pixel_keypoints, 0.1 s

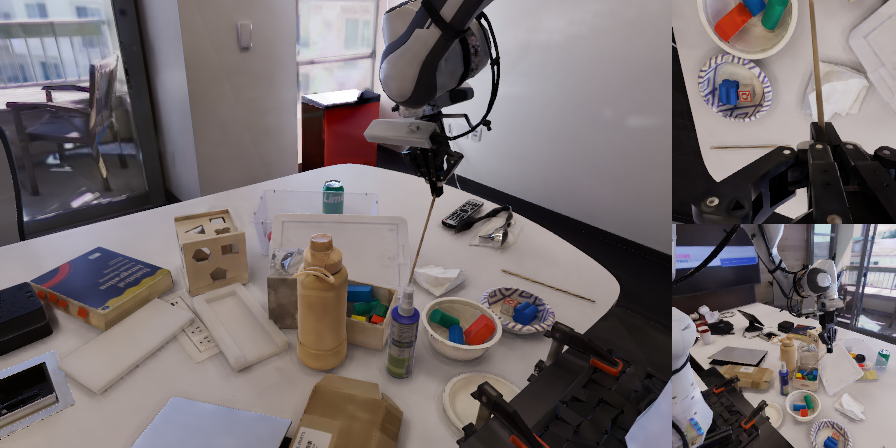R 199 -67 894, 27 82 50, -69 -20 70, 5. Camera 650, 3 -88 -48

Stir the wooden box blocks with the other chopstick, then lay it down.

R598375559614458545604459536
